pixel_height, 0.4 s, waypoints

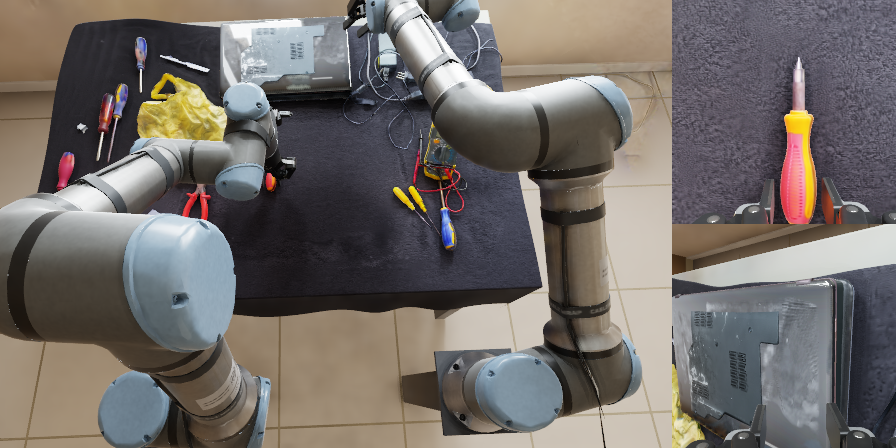R 43 839 830, -65 76 2, 76 64 8, 45. L -157 933 456, 0 100 0, 100 0 4, 36. Camera 953, 0 94 35, 100 0 0

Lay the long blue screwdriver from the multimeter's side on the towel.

R354029115500500500501 L268175054500500500499
